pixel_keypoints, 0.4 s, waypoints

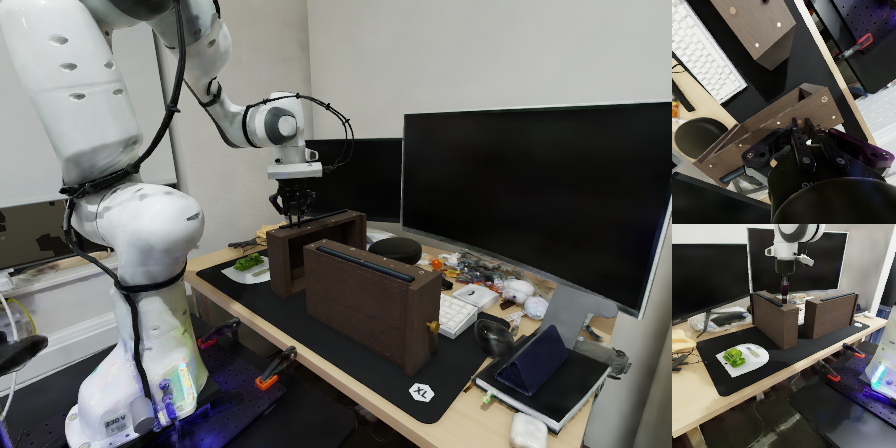R -117 -2 962, 3 96 29, -99 7 -14, 19. Camera 488, -3 -96 -29

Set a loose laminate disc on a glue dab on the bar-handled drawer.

R457440502468501503451503502
